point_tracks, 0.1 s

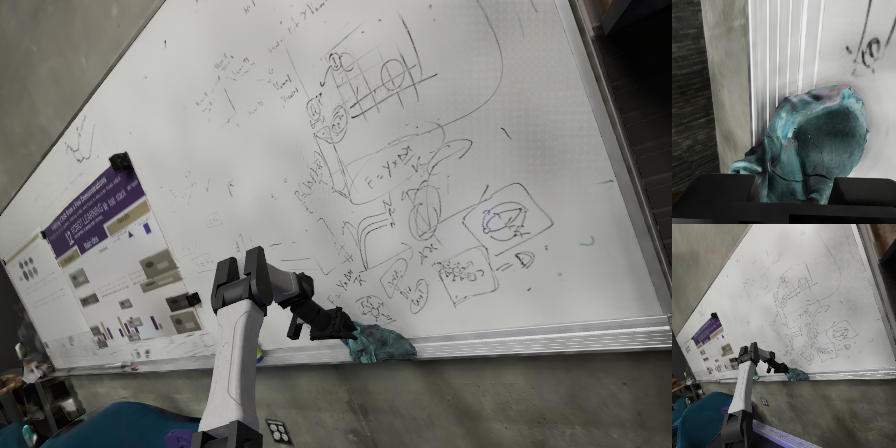R 55 306 996, 62 60 51, 20 -75 63, 15. Camera 472, -38 -92 -8
0: (328.9, 314.4, 0.935)
1: (355.0, 341.0, 0.985)
2: (357.1, 329.1, 1.007)

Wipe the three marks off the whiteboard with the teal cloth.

0: (327.7, 311.9, 0.936)
1: (354.3, 335.4, 0.992)
2: (355.6, 328.6, 1.005)
